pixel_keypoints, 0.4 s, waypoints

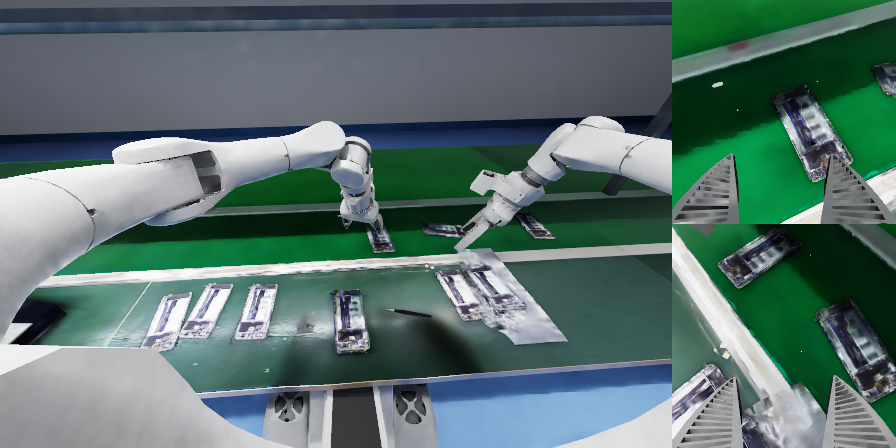R 396 41 767, -31 62 72, 55 -50 67, 100. L 89 12 804, 17 42 89, 95 18 -26, 99. Base. Camera 572, -1 -81 -59

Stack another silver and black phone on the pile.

R655482500622537496630504504 L524480501546511499509501503 B498479519
